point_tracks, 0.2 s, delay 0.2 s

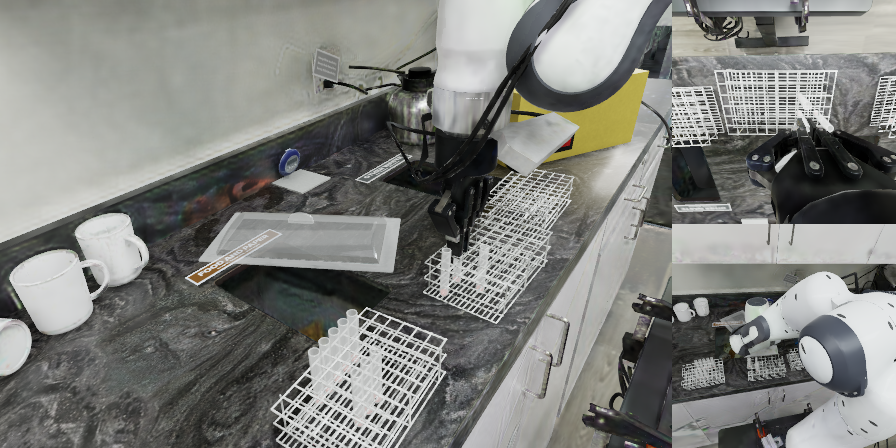R 167 28 628, 7 87 49, -66 41 -63, 12. Camera 414, -7 -87 -49
0: (464.7, 162.4, 0.569)
1: (464.0, 239.5, 0.638)
2: (452.6, 249.7, 0.618)

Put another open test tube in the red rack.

0: (470.0, 131.7, 0.548)
1: (466.5, 216.6, 0.613)
2: (459.2, 222.7, 0.601)
